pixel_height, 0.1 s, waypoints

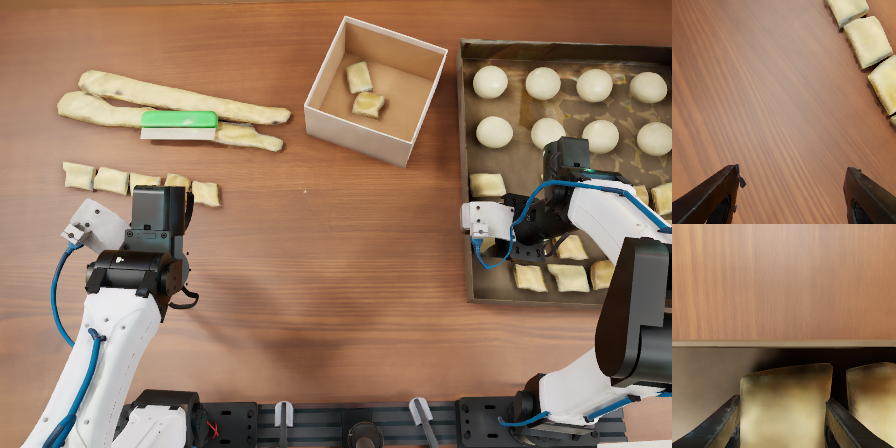R 244 898 244, -38 92 1, 2 0 100, 39. L -306 793 200, -55 77 31, 51 2 86, 52. Camera 919, -1 96 29, 100 1 0

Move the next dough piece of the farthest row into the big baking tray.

R490240026499500500509 L127252125500501500501
